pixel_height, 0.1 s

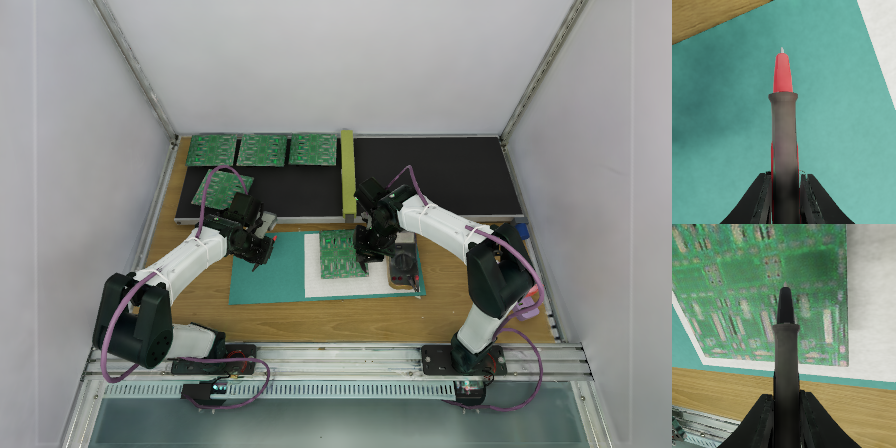R 67 851 398, -32 94 -11, 95 31 -11, 12. L -192 872 426, 20 94 27, 93 -10 -35, 12. Camera 950, 0 86 51, 100 0 0

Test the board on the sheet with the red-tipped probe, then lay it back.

R362258100500500500488 L272250103487488496488
